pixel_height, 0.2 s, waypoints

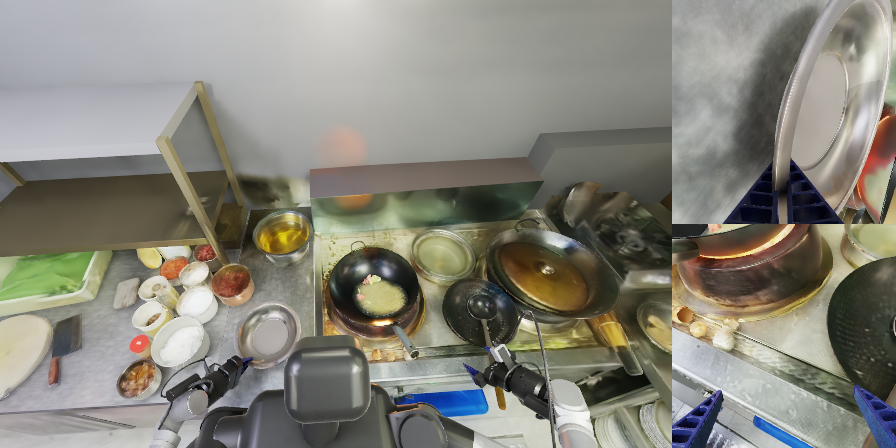R 461 1062 351, -42 60 68, 86 1 52, 103. L -355 1169 383, 37 61 70, 28 -79 54, 8. Camera 1227, -2 73 68, 100 2 0

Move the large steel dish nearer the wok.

L247370056499519501492
